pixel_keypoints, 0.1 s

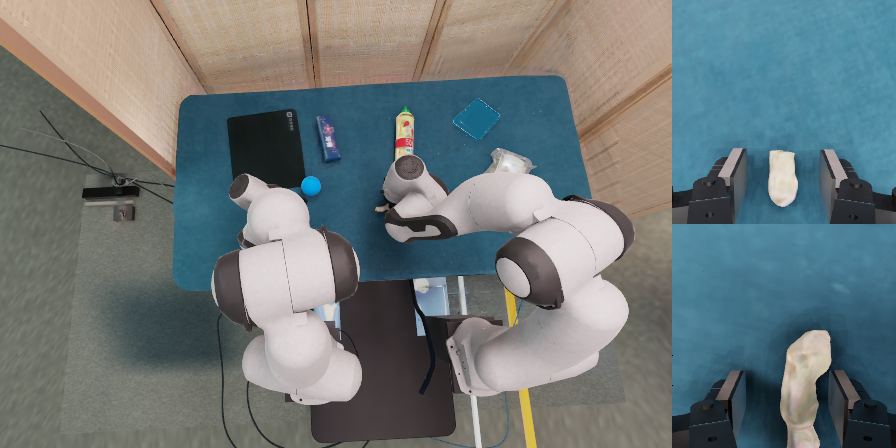R 178 -66 1206, 0 22 98, 25 95 -21, 43. L -106 5 1190, 41 30 86, -25 94 -21, 38. Camera 1183, 0 -22 -98

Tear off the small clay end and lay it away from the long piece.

R560452489551454491557484489 L447482491464516491469487493
